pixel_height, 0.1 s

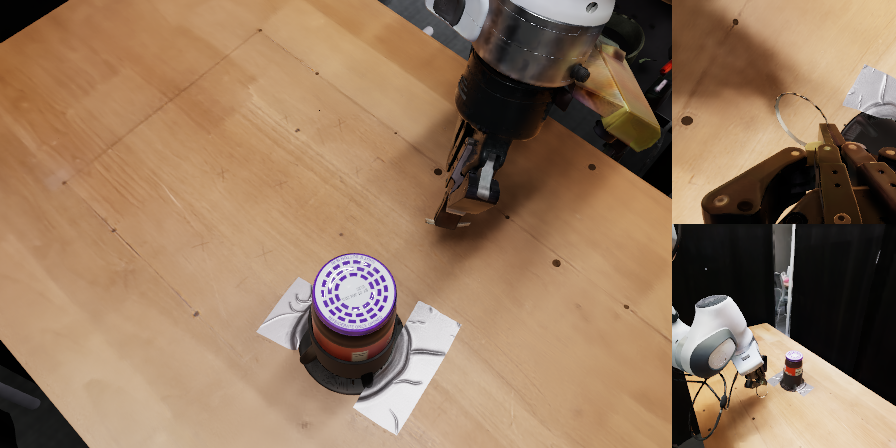R 105 525 281, -22 92 -32, -11 -35 -93, 1. Camera 597, 0 89 46, 100 0 0

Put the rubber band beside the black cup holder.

R432229070482518501499
